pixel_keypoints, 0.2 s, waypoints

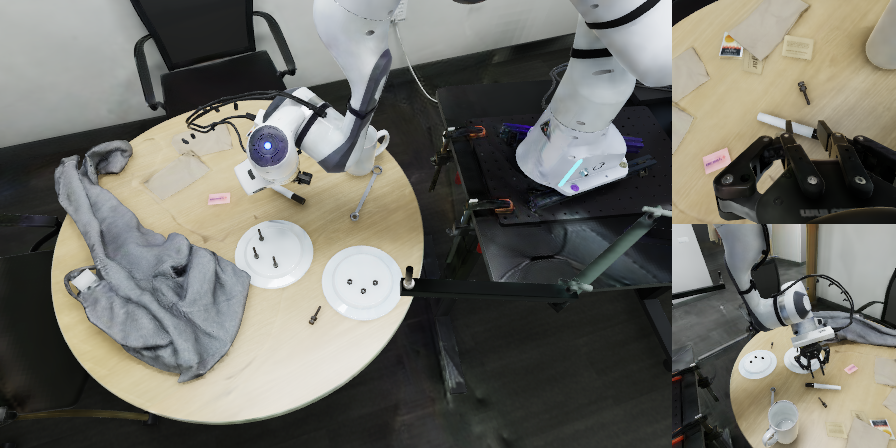R -123 -118 1064, -3 3 100, 95 31 2, 37. Camera 925, 0 -53 -85

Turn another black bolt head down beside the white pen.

R451410515445411512465414513
